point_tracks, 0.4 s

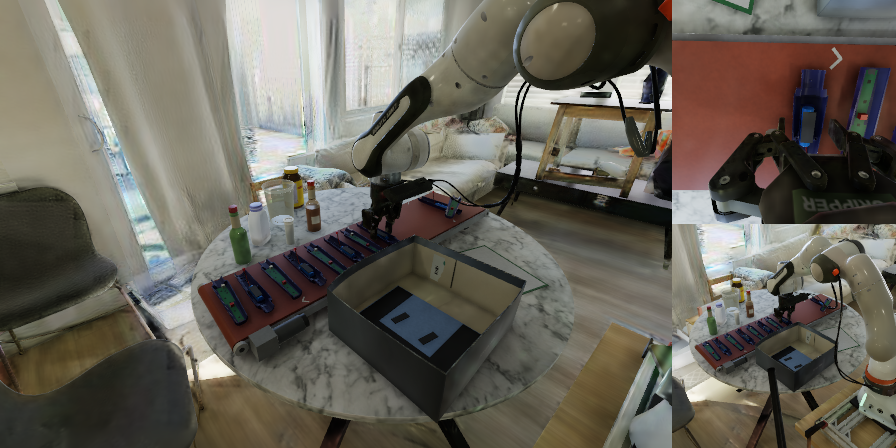R 135 29 906, 2 89 46, -79 30 -53, 59. Camera 510, -3 -89 -46
0: (383.4, 196.2, 0.850)
1: (390.6, 229.7, 0.927)
2: (371.5, 238.0, 0.885)

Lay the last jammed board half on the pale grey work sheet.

0: (394.0, 178.7, 0.844)
1: (401.7, 214.3, 0.917)
2: (380.7, 220.9, 0.882)
